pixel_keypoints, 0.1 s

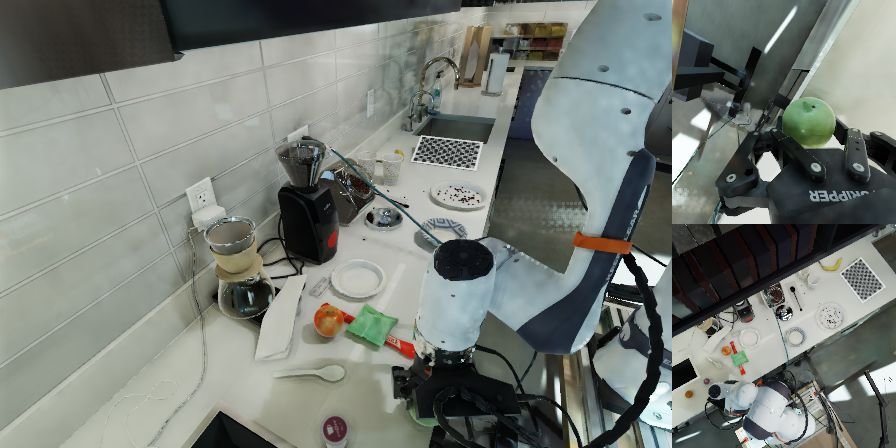R 166 325 592, 3 83 56, -100 4 -1, 70. Camera 640, -3 -83 -55

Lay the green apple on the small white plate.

R601689475612749476571751477
